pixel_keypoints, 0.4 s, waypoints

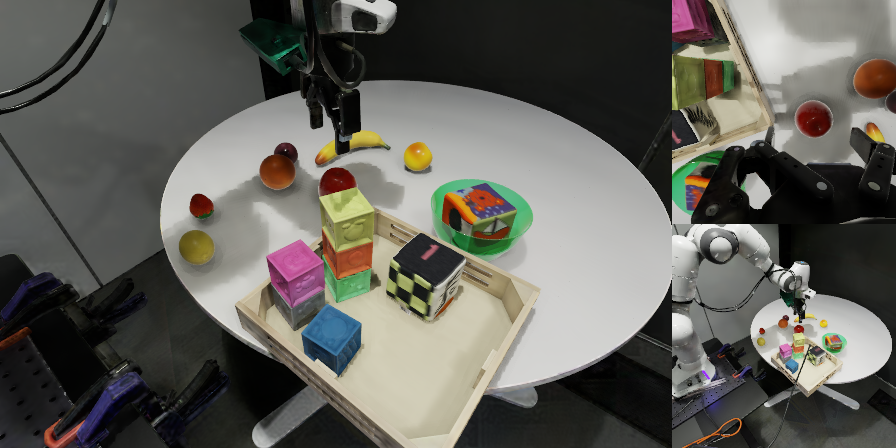R -11 -134 610, 1 74 67, -46 -59 66, 88. Camera 461, -2 -75 -66

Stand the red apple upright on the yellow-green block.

R500284579518410568487368567
